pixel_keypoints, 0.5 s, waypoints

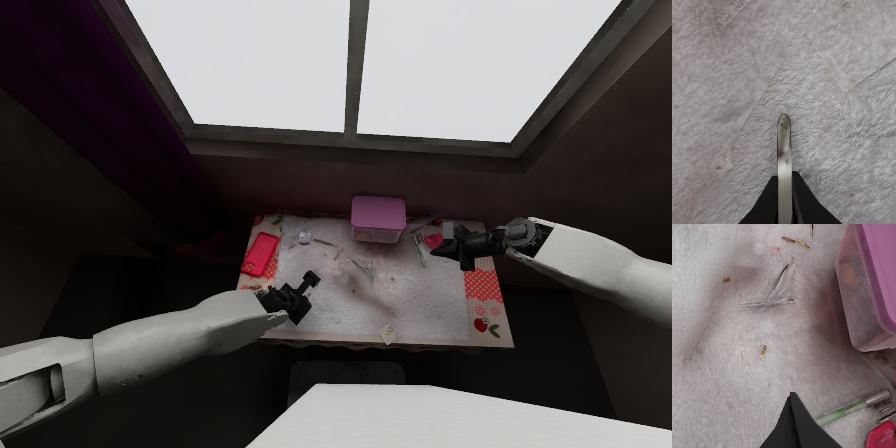R 267 78 736, -65 23 72, 19 -87 45, 0. L -109 243 845, 19 23 95, 75 60 -29, 7. Base. Head 0 62. Camera 878, 1 -47 -88

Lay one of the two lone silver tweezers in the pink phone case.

L452621499468622500464616497 B500500500
